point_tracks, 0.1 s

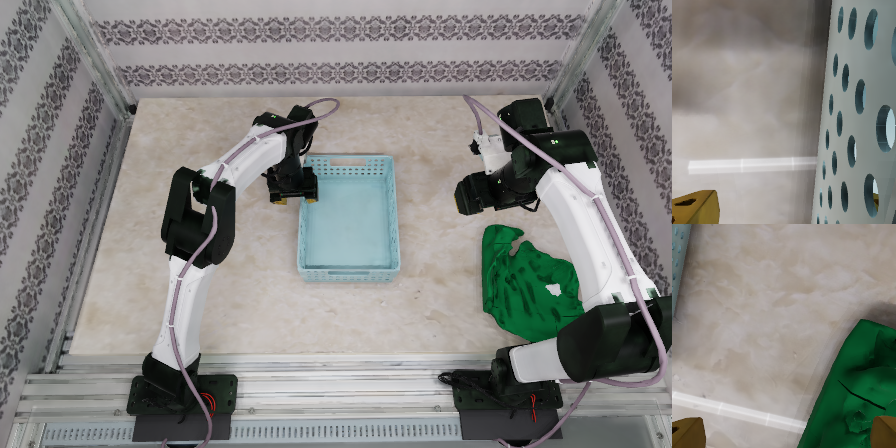R 267 -43 853, -11 21 97, 97 -20 15, 62. L -89 -55 1063, 8 46 88, 100 -6 -6, 49. Camera 944, -1 -50 -87
0: (514.6, 180.7, 0.736)
1: (462.1, 204.6, 0.847)
2: (503.6, 196.2, 0.859)
10: (287.7, 169.5, 0.957)
11: (311.9, 198.6, 1.061)
12: (281.6, 200.5, 1.065)

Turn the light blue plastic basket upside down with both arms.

0: (465.8, 160.4, 0.783)
1: (423.5, 178.7, 0.898)
2: (463.9, 175.5, 0.905)
10: (285.6, 166.1, 0.957)
11: (311.6, 195.7, 1.059)
12: (281.1, 197.8, 1.065)
